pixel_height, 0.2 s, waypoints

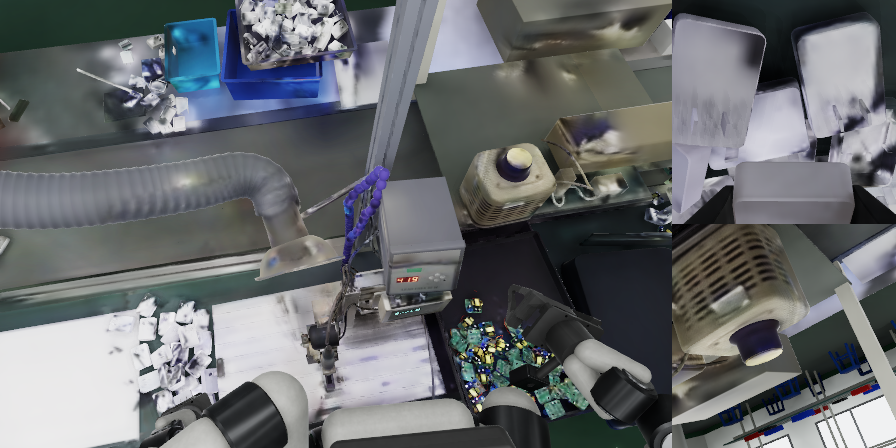R 330 701 206, -4 64 76, -89 -37 26, 89. L -312 1007 53, -30 93 22, -85 -16 -50, 37. Camera 1063, 0 90 44, 100 0 0

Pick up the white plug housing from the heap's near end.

L188405079495489485463
